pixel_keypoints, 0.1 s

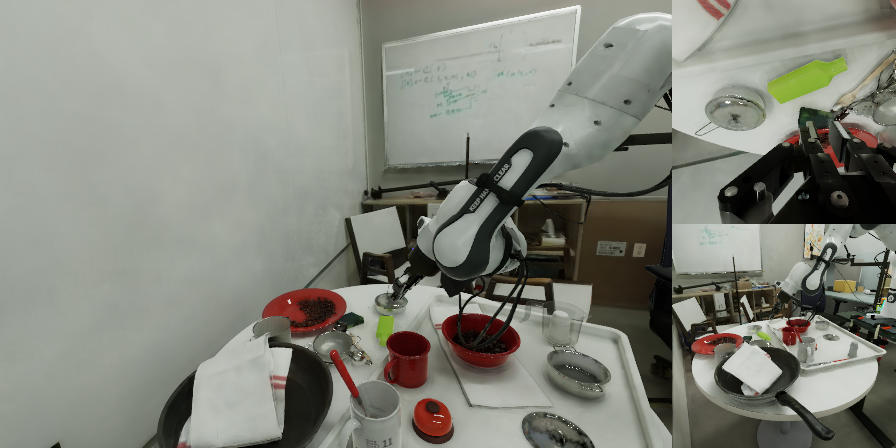R 154 177 768, -37 73 57, -70 18 -69, 15. Camera 497, -7 -97 -24

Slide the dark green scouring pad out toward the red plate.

R571562536550600540541609533
